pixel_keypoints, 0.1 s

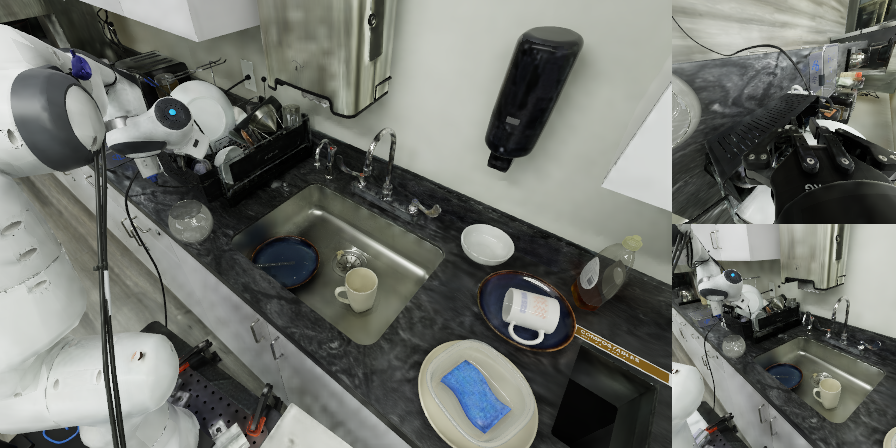R -490 -214 1013, -45 5 89, -38 -92 -14, 28. Camera 744, 0 -71 -70

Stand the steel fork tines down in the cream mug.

R338377510339397508336388512
